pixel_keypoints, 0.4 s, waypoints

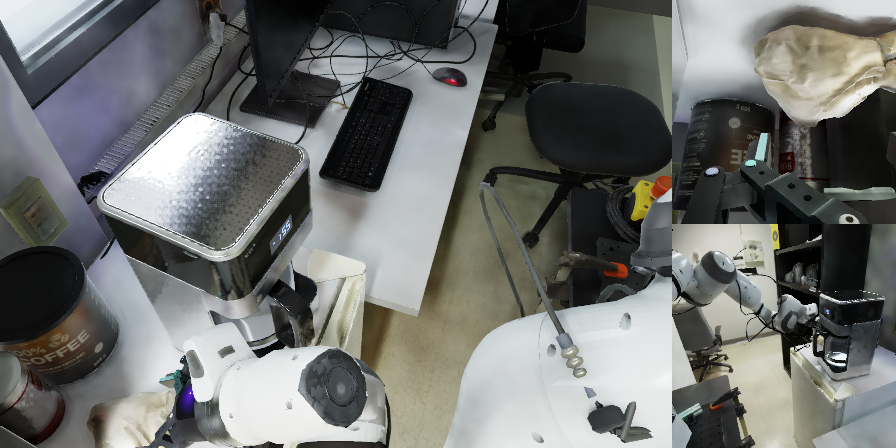R -246 260 663, -73 33 60, -16 77 -61, 88. Camera 787, 0 -64 -77

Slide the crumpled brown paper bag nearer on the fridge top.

R366768514336726516303843516
